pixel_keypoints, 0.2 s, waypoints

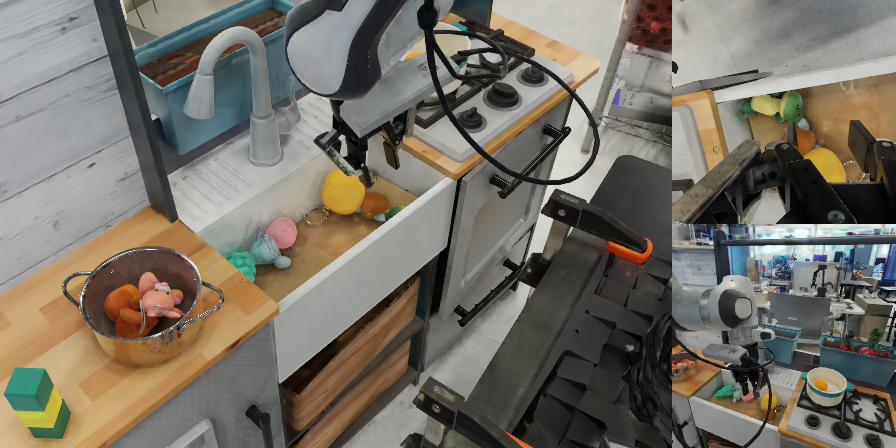R 56 -70 920, 25 66 71, -80 55 -23, 42. Camera 823, 0 -69 -72

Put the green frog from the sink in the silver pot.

R523314524561401523528437523
